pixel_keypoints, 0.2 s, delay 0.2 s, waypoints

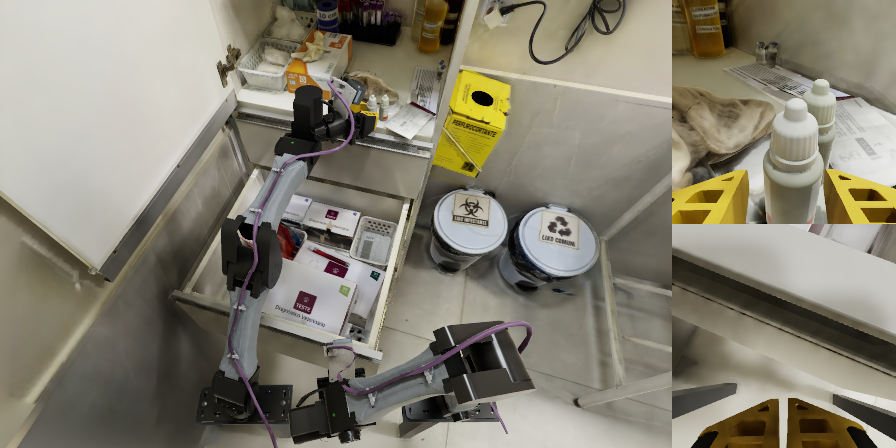R 11 332 814, -5 -6 100, 99 -12 5, 0. L 80 -268 865, 83 -41 38, 56 66 -50, 34. Camera 590, -2 -56 -83

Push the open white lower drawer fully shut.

R509762500500721500509719500 L452362412505344417493328414
